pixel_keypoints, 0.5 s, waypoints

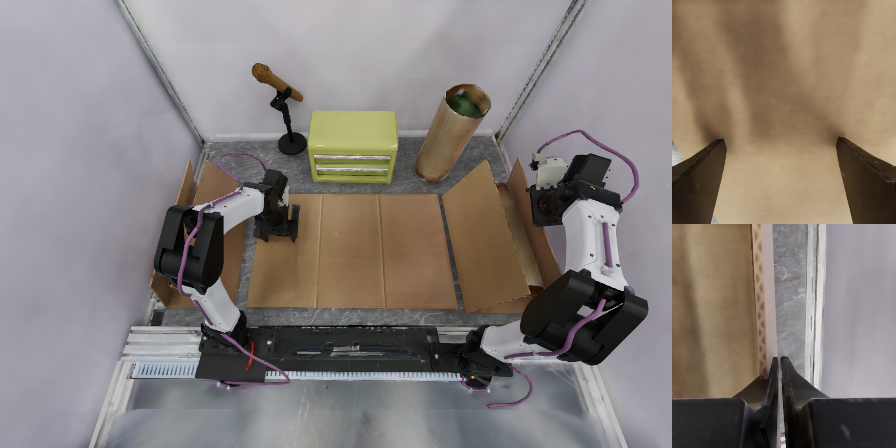R 522 -14 778, 24 -3 97, 96 -11 -24, 3. L -176 43 942, 4 32 95, 100 2 -5, 80. Camera 853, -3 -49 -87

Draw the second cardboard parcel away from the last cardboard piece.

R726493515702492510709490512 L435504505461524504427523504
